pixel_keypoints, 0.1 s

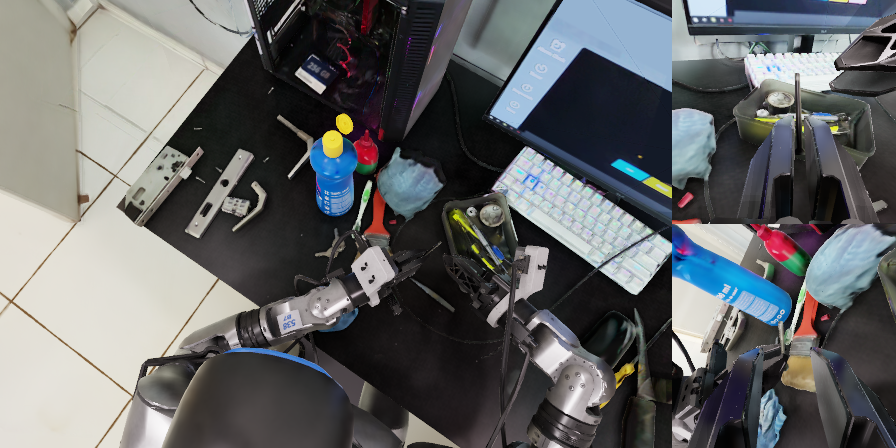R 172 53 628, -57 -61 55, 65 6 75, 25. L 130 48 654, 89 -43 17, 46 82 -34, 5. Camera 753, -2 -25 -97

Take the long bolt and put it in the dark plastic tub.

R680639503607551501623551506 L516601500588556502582539499
